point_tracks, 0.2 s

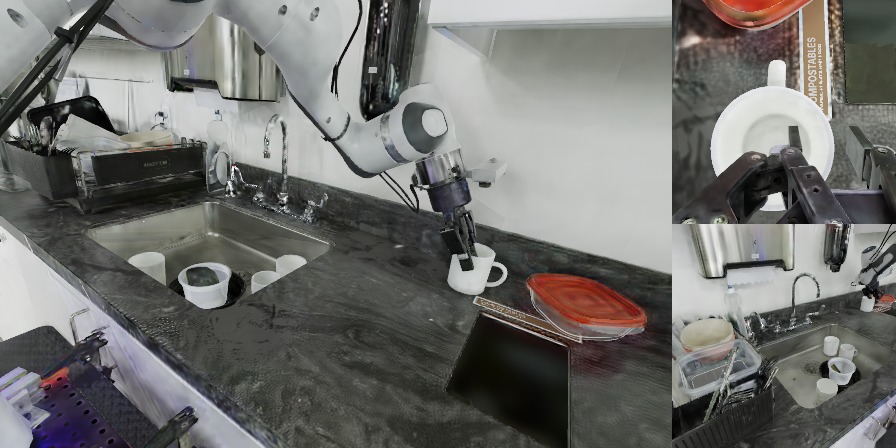R 265 73 655, 33 94 9, -55 27 -79, 36. Camera 360, 8 -93 -37
0: (451.9, 203.4, 0.644)
1: (473.0, 256.0, 0.677)
2: (466.4, 266.0, 0.633)

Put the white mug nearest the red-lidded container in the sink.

0: (451.9, 203.1, 0.643)
1: (470.8, 259.0, 0.661)
2: (468.4, 262.6, 0.645)
